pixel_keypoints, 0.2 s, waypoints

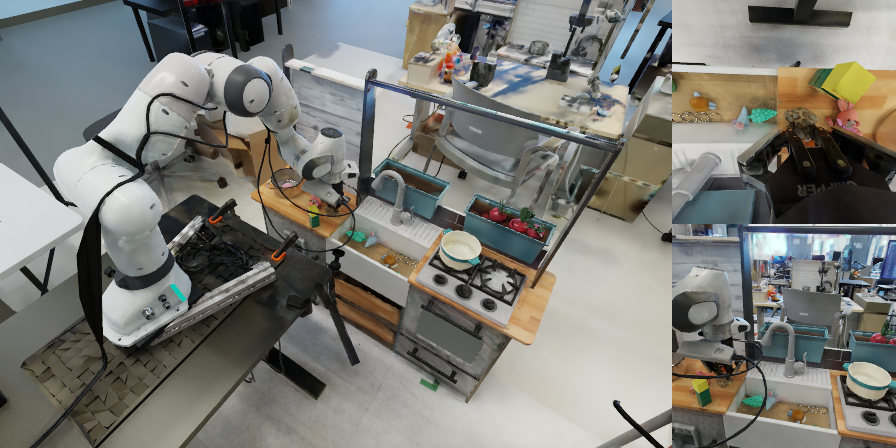R -11 -52 1383, 2 66 75, -84 -39 37, 23. Camera 1152, 0 -70 -71

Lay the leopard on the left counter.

R497447511500483514496479508
